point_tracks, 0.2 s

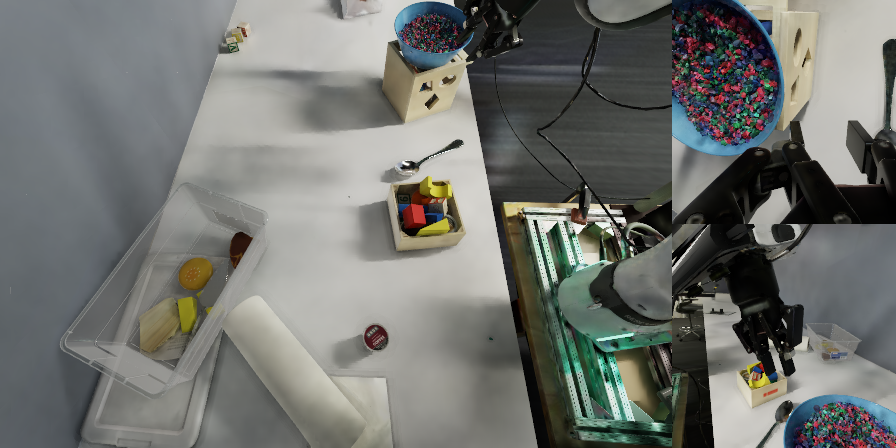R 255 -342 600, -18 15 97, 39 92 -7, 38. Camera 627, -2 -45 -89
0: (514.4, -7.8, 0.483)
1: (462.1, 33.3, 0.602)
2: (474.9, 59.8, 0.598)

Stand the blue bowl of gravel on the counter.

0: (514.8, -19.4, 0.479)
1: (465.1, 18.8, 0.598)
2: (476.1, 46.9, 0.597)
